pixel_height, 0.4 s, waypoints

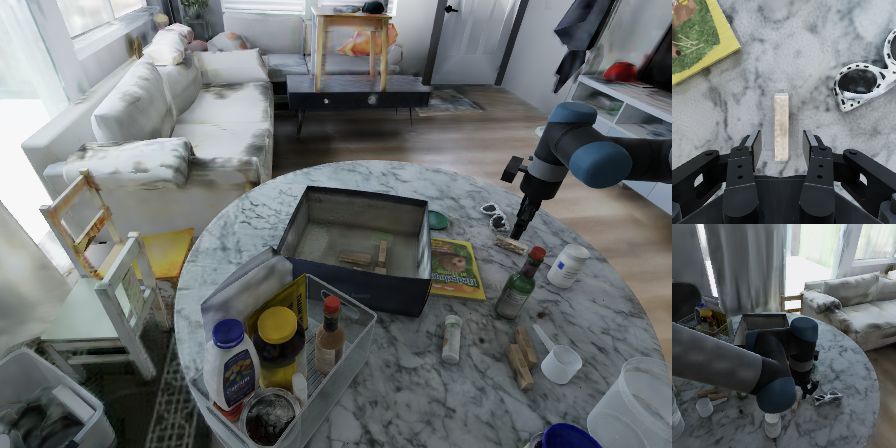R 474 516 661, 0 100 0, 56 0 83, 38. Camera 585, 3 62 78, 100 -4 0

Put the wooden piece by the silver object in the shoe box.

R513241028500500500501
